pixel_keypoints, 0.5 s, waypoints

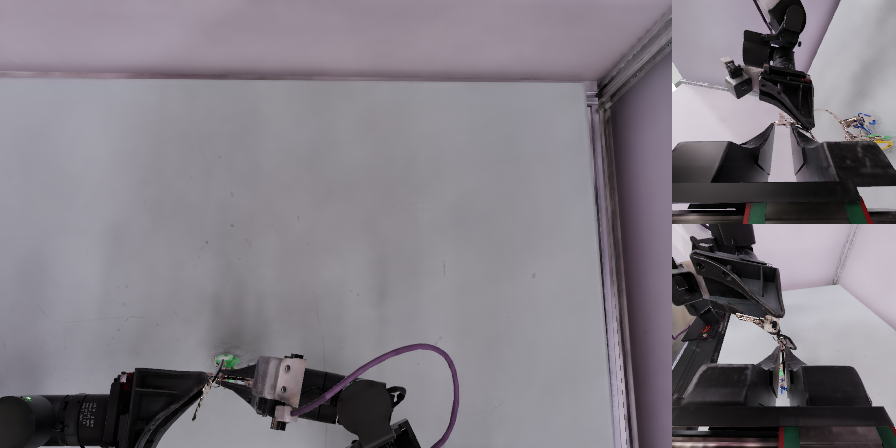R -135 189 809, -98 -17 6, 18 -96 24, 7. L -161 191 765, 100 0 1, -1 44 90, 23. Camera 1016, 0 -20 -98

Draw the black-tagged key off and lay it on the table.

R486747486386738485390711483 L262754508365750495361758519
